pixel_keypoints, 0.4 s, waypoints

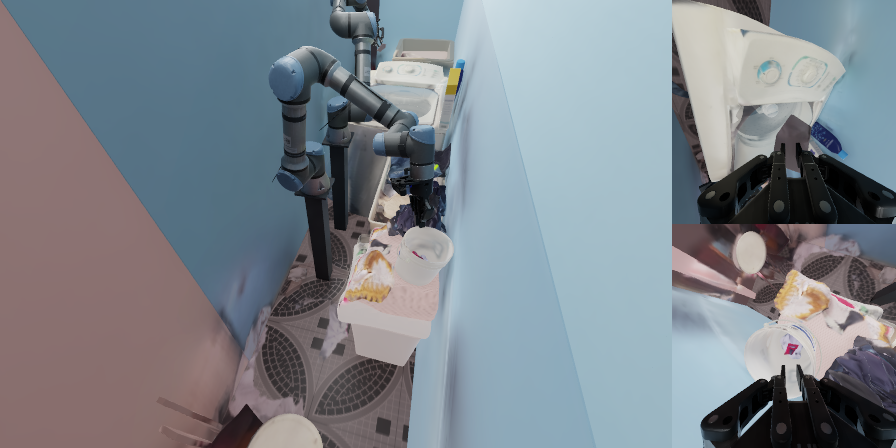R 294 -3 1052, 11 89 45, -20 -43 88, 21. L 290 -1151 1954, 51 85 15, 79 -39 -47, 19. Camera 1738, -4 -69 -73

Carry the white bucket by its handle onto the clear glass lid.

R562443570578488532568490539 L535209500546233502543236498
